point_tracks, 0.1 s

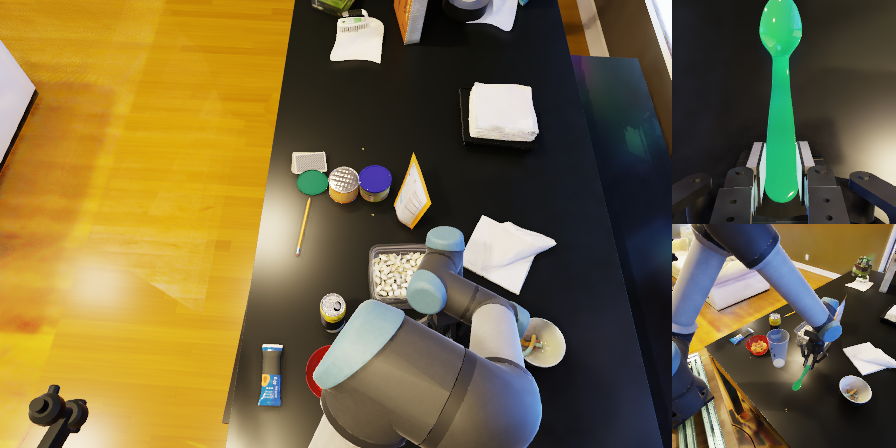R 255 281 1082, 10 87 48, -98 17 -9, 19. Camera 1116, 0 -46 -89
0: (444.4, 303.2, 1.024)
1: (451.9, 341.7, 1.084)
2: (436.0, 344.8, 1.080)

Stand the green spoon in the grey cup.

0: (444.8, 302.6, 1.021)
1: (448.5, 342.0, 1.079)
2: (440.3, 343.6, 1.078)
